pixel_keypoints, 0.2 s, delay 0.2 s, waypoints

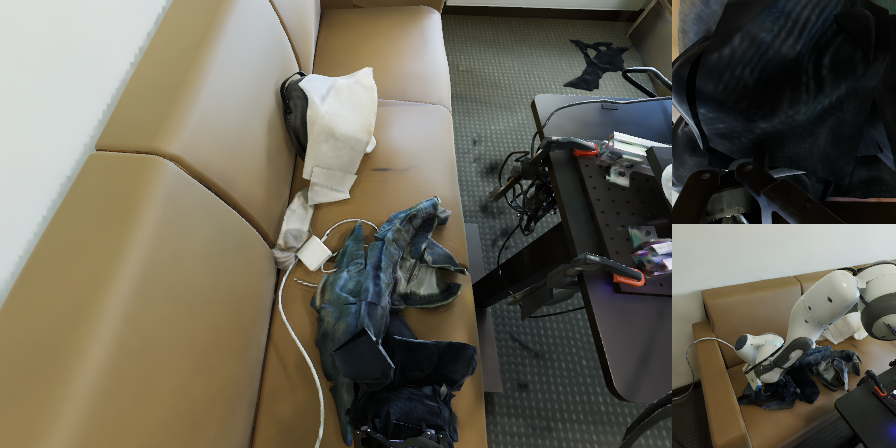R 108 359 567, 6 -3 100, -100 0 6, 89. Camera 789, -1 -45 -89

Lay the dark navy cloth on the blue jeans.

R566866506584793506528790504
